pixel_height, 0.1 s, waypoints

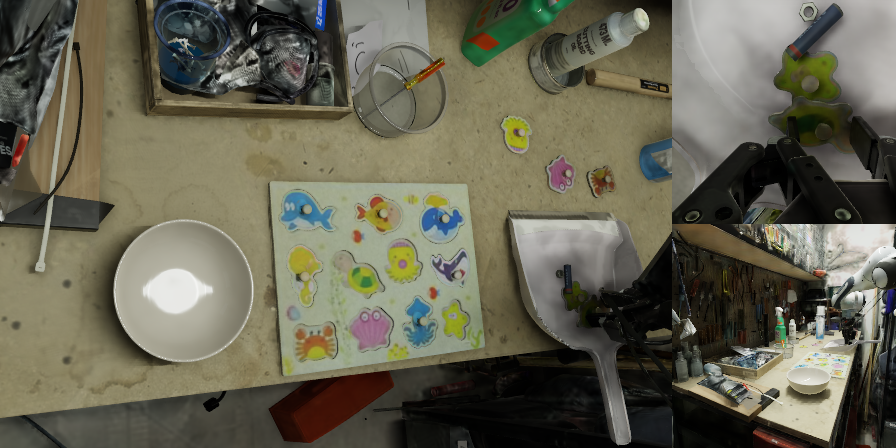R 824 689 37, -4 100 -2, 78 5 63, 44. Camera 715, 47 87 16, 88 -48 0

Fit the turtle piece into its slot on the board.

R601311023501499499501
